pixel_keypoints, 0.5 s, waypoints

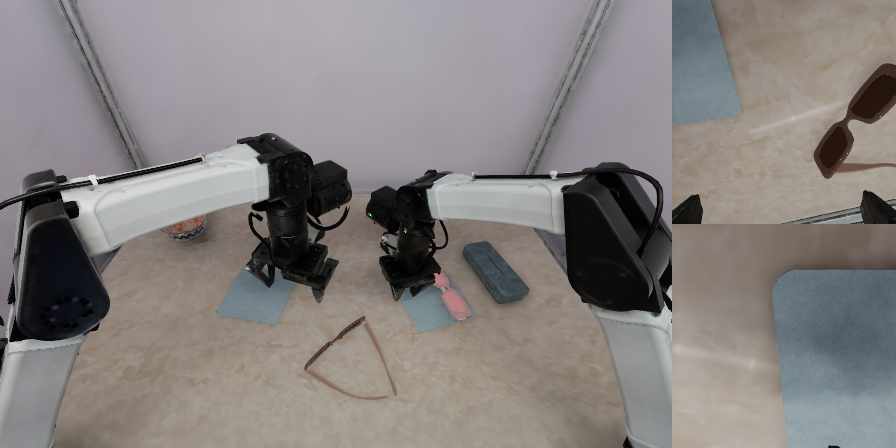R 142 142 663, 2 77 63, 96 -18 20, 35. L -71 111 557, -1 77 64, 94 22 -25, 89. Camera 579, 0 -76 -64

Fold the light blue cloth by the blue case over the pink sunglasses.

R577555524559618522580610521 L454518500489609499431581501
